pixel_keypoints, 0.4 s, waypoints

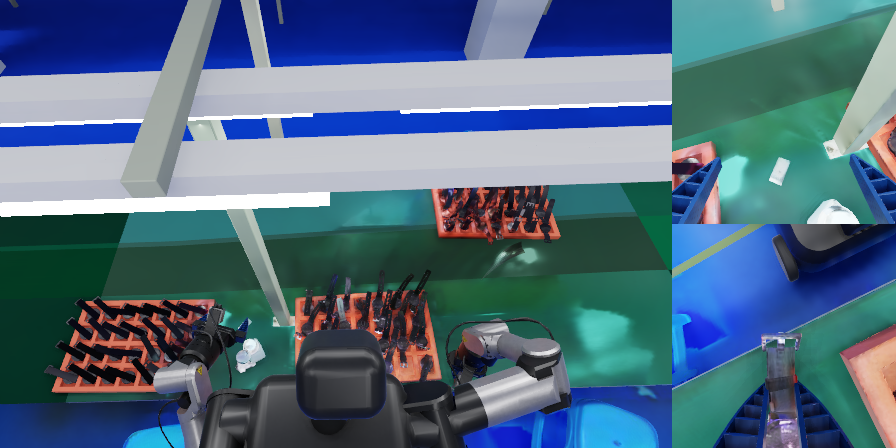R 422 524 1293, -4 73 68, -91 -31 27, 19. L -342 303 1216, 19 -33 92, 97 21 -13, 102. Camera 1409, -2 -55 -84

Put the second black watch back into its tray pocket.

R628698470622726472613721470
